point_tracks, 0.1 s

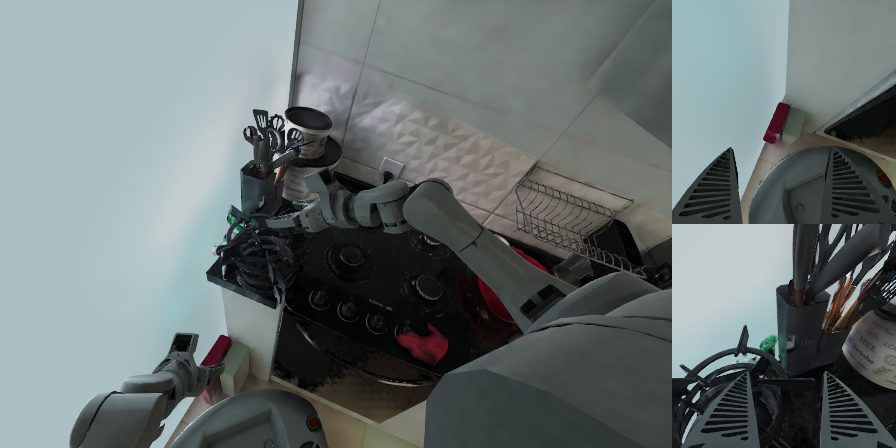R -140 -28 730, -74 2 67, 58 -49 65, 91. L -368 380 723, -22 31 92, 97 12 19, 119. Base. Head -26 48. Camera 662, 22 -68 -70
0: (314.6, 211.4, 0.649)
1: (268.7, 223.8, 0.694)
2: (297.7, 204.6, 0.766)
10: (184.7, 375.8, 0.612)
11: (225.4, 366.9, 0.737)
12: (169.5, 366.1, 0.710)
base: (0.000, 0.000, 0.000)
head: (-0.450, 0.840)

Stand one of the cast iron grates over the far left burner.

0: (314.6, 211.8, 0.650)
1: (268.8, 224.0, 0.694)
2: (297.5, 205.1, 0.766)
10: (184.7, 375.7, 0.612)
11: (225.4, 366.9, 0.737)
12: (169.5, 366.1, 0.710)
head: (-0.450, 0.839)
